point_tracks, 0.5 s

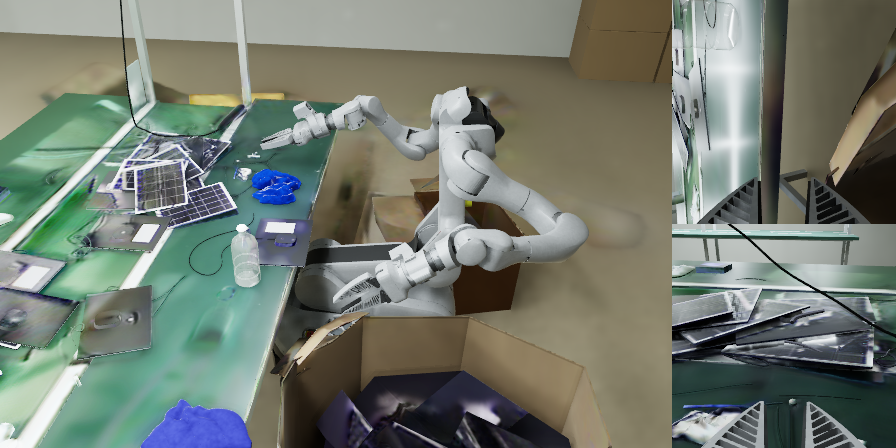R -251 -287 2113, -93 27 23, 4 -56 82, 24. L 17 195 1447, -86 44 25, 51 72 47, 31. Camera 1037, 0 -83 -56
0: (296.5, 133.4, 2.085)
1: (264.8, 146.6, 2.095)
2: (266.5, 140.9, 2.132)
10: (386.0, 282.9, 1.417)
11: (348.0, 310.2, 1.460)
12: (337.5, 296.6, 1.435)

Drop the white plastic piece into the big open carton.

0: (297.4, 136.5, 2.102)
1: (265.9, 148.5, 2.118)
2: (268.6, 142.8, 2.156)
10: (386.0, 282.8, 1.417)
11: (348.2, 310.4, 1.460)
12: (337.4, 296.4, 1.435)
